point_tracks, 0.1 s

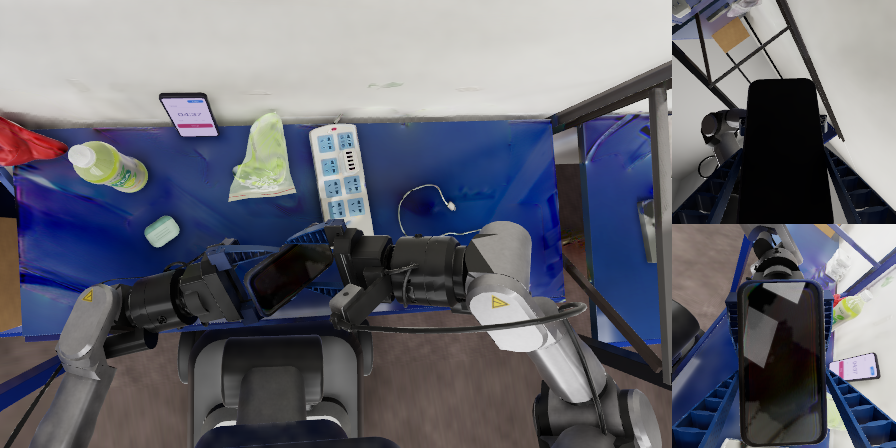R -49 58 638, -88 2 47, -27 -84 -47, 78. L -82 75 629, 96 -25 -13, -28 -83 -48, 78. Camera 870, 12 -3 -99
0: (377.7, 265.0, 0.581)
1: (313.2, 288.1, 0.661)
2: (293.0, 236.0, 0.615)
10: (205.8, 293.0, 0.644)
11: (268.7, 248.1, 0.605)
12: (291.3, 299.5, 0.652)

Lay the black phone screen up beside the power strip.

0: (377.7, 265.0, 0.581)
1: (309.2, 277.8, 0.651)
2: (297.5, 247.4, 0.624)
10: (205.9, 293.0, 0.644)
11: (266.6, 243.1, 0.601)
12: (293.3, 303.7, 0.656)
